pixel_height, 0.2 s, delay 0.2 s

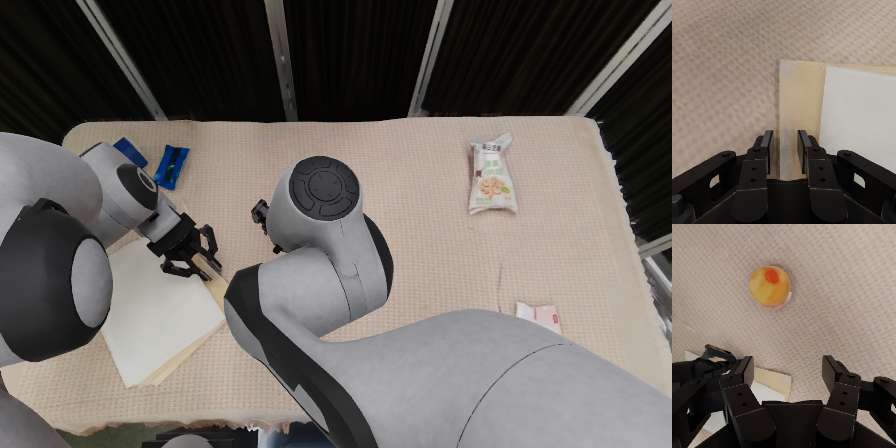R -92 655 227, -24 96 17, 78 29 -55, 59. L -282 850 229, 46 78 -42, -67 0 -74, 22. Camera 873, 0 93 37, 100 0 0

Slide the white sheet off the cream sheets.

R269250204501483507501 L209268019502498502478
